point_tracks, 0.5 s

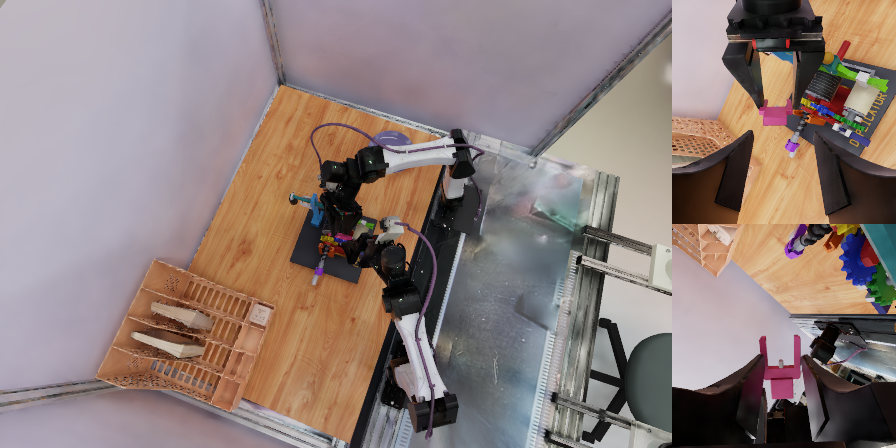R 8 20 1153, -35 78 51, 81 -2 59, 39. L 52 54 1107, -46 -61 64, 81 0 59, 57. Camera 1349, 0 -30 -95
0: (354.4, 197.2, 1.091)
1: (330.4, 231.3, 1.136)
2: (346.8, 230.7, 1.170)
10: (377.5, 273.3, 1.030)
11: (365.3, 243.0, 1.129)
12: (343.5, 243.9, 1.084)

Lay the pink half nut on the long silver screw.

0: (354.2, 197.3, 1.093)
1: (335.9, 231.0, 1.149)
2: (341.5, 230.8, 1.161)
10: (373.6, 268.9, 1.037)
11: (361.3, 238.6, 1.134)
12: (339.7, 239.7, 1.088)
